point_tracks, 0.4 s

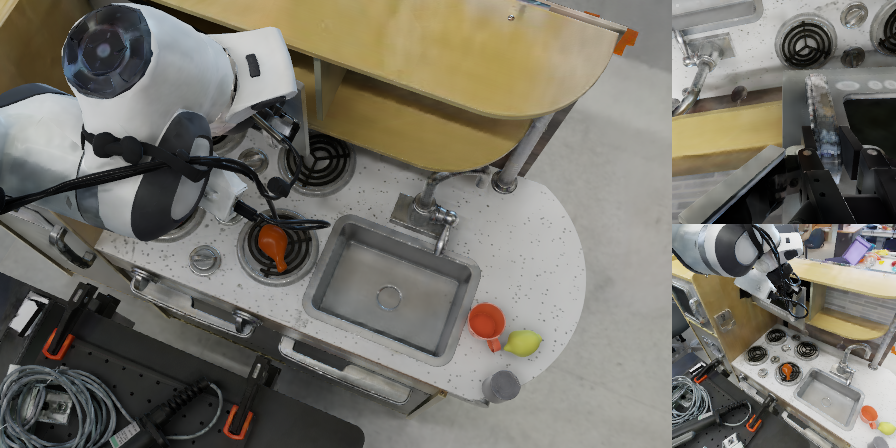R -80 -127 813, 22 0 97, -84 -51 19, 23. Camera 1081, 0 -34 -94
0: (229.9, 97.8, 0.696)
1: (283.1, 124.7, 0.809)
2: (252.9, 107.2, 0.817)

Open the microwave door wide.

0: (168.7, 132.7, 0.678)
1: (222.0, 164.3, 0.791)
2: (210.7, 152.6, 0.796)
